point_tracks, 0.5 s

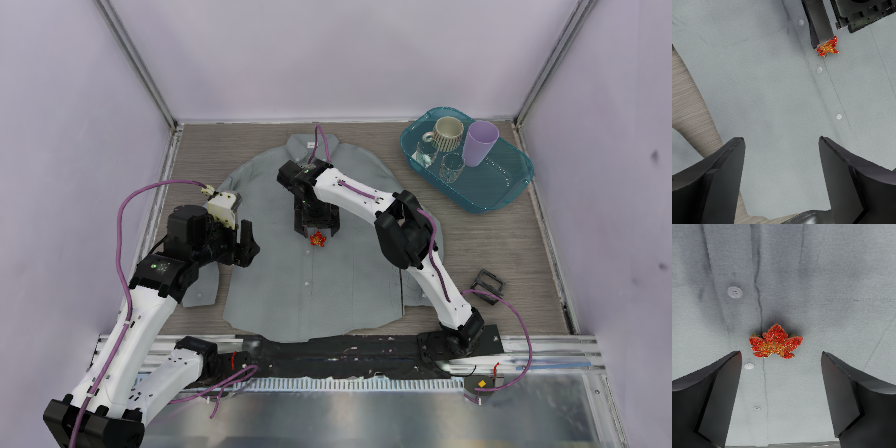R -47 21 1054, 4 33 94, 100 -4 -2, 63. L -210 43 876, 39 -29 87, 91 24 -33, 59. Camera 980, -2 -47 -88
0: (315.0, 216.1, 0.941)
1: (303.8, 232.2, 1.055)
2: (333.9, 230.9, 1.053)
10: (208.7, 262.8, 0.771)
11: (259.0, 247.4, 0.863)
12: (230.2, 238.7, 0.889)

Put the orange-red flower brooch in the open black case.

0: (314.7, 220.9, 0.958)
1: (303.3, 235.7, 1.072)
2: (333.3, 234.7, 1.071)
10: (208.8, 262.8, 0.771)
11: (259.2, 247.5, 0.863)
12: (230.2, 238.7, 0.889)
